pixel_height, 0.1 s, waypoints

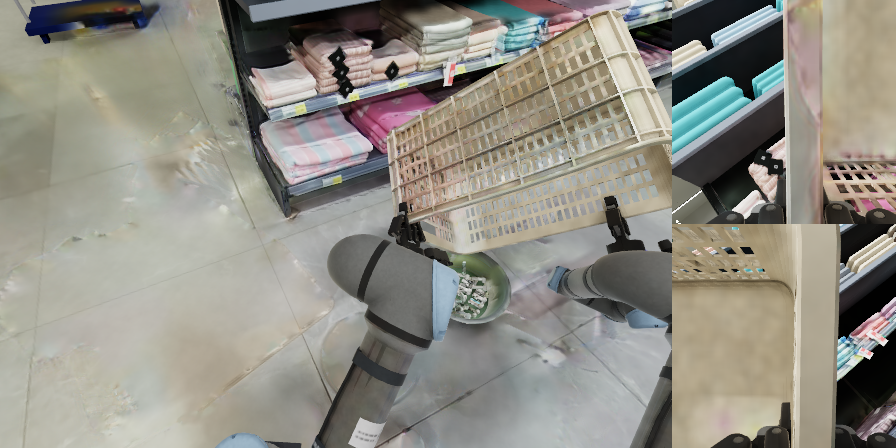R 728 671 668, -3 -39 92, 71 64 29, 19. L 177 672 652, -1 -41 91, 71 64 29, 20. Camera 1107, -1 75 66, 100 1 0

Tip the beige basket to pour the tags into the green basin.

R612205434503500500481 L406211433504500501480
